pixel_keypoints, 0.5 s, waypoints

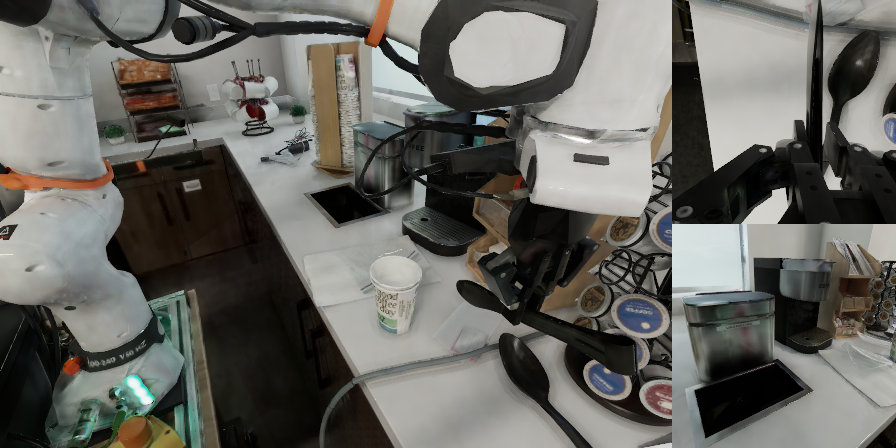R 211 98 375, 5 86 52, 95 -21 25, 20. Camera 480, -8 -87 -49

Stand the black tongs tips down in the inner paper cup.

R595369751606515601620508587
